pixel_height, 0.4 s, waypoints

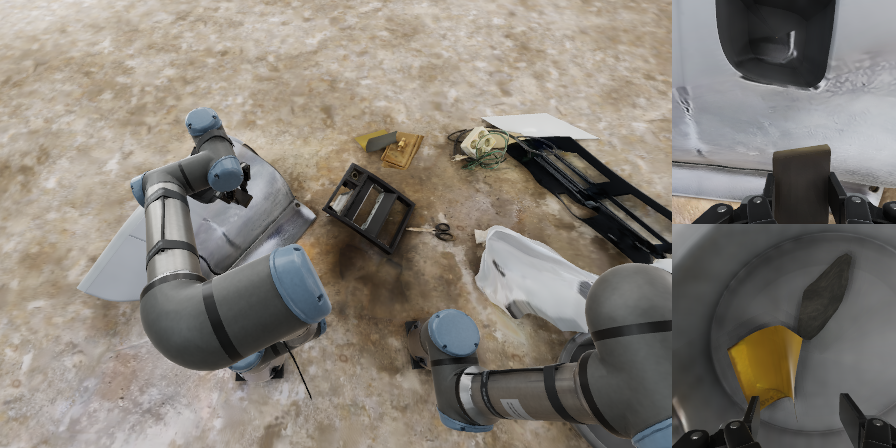R 788 940 30, -28 96 1, -4 0 -100, 65. L -302 832 545, 0 100 1, 50 -1 87, 43. Camera 1047, 0 88 47, 100 0 0

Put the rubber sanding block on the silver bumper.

R635381107500500499499 L214159239500503500460
